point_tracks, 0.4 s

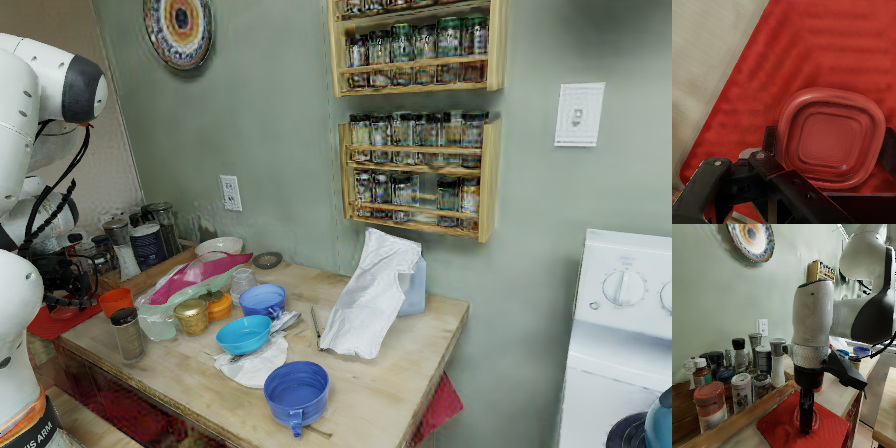R -688 221 1027, 8 93 35, -100 9 -2, 71. Camera 527, -8 -93 -35
0: (53.4, 268.0, 0.985)
1: (86.2, 308.2, 1.028)
2: (50.8, 311.4, 1.026)

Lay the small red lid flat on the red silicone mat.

0: (53.3, 267.7, 0.989)
1: (78.1, 308.5, 1.031)
2: (58.5, 310.3, 1.030)
